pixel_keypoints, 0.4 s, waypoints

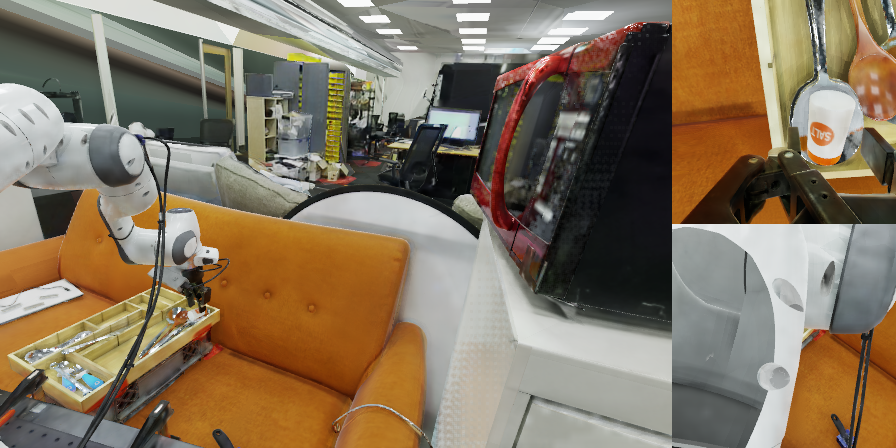R -461 273 1100, -2 91 42, -86 -23 45, 48. Camera 838, 6 -93 -35

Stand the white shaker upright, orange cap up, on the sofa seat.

R357583508370634506355622511
